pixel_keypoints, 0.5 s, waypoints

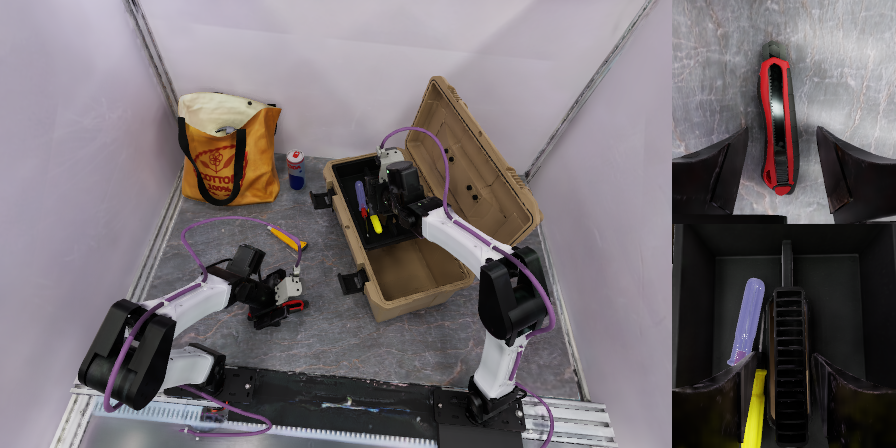R 117 -67 1000, -25 -34 91, 96 -22 18, 55. L -151 219 962, 55 38 74, 18 82 -55, 66. Camera 953, 3 -55 -84

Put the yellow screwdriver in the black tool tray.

R560480499531463499555455498 L408611503443653503439602506
